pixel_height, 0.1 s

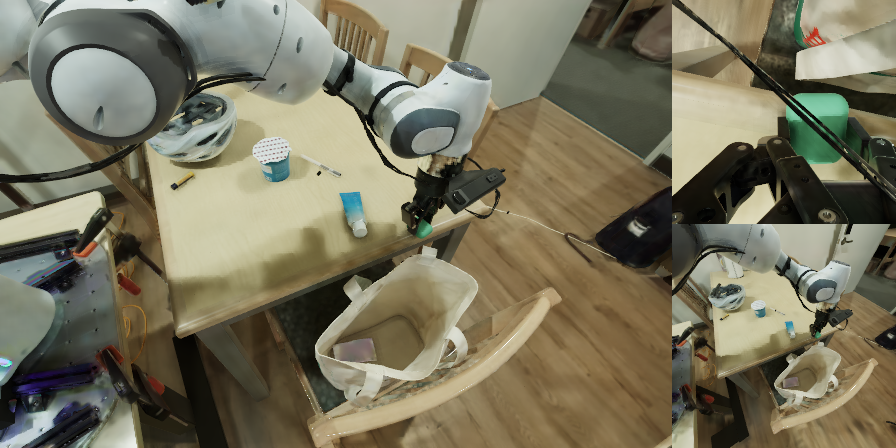R 195 578 465, -2 100 -8, -79 -7 -61, 44. Camera 605, 0 78 63, 100 -1 0

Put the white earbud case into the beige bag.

R422221087501511497459
